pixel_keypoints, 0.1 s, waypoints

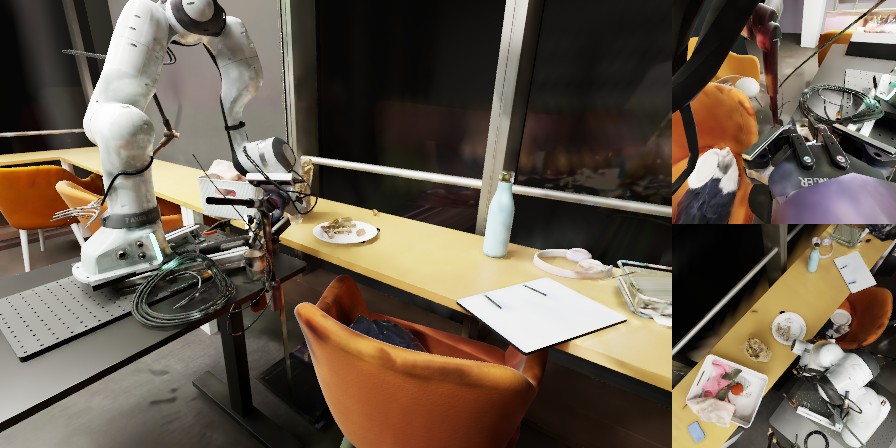R -207 48 938, -18 73 -66, -98 -5 20, 28. Camera 466, -1 -94 -34

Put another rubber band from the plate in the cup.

R441464515436510518422509516
